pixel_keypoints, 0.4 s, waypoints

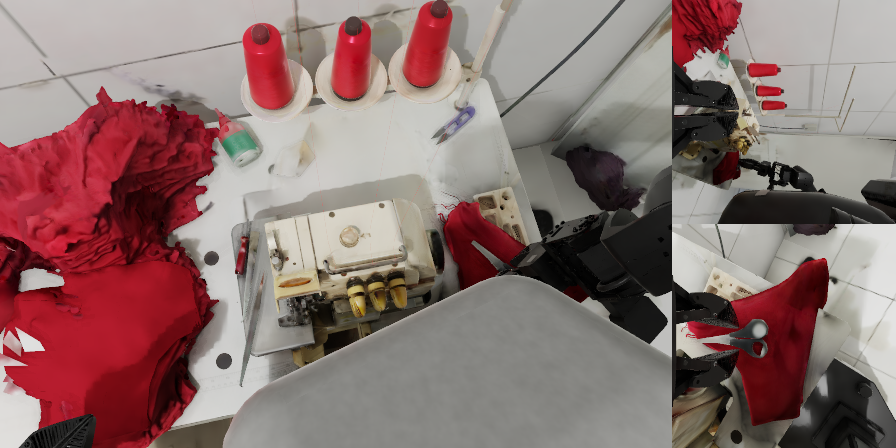R 284 76 801, -12 17 98, -73 65 -20, 30. L -256 204 494, 63 -71 31, 77 60 -18, 0. Camera 856, 0 -30 -95

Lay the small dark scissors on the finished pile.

R709561511678558509661585510 L151905500257810500243790500
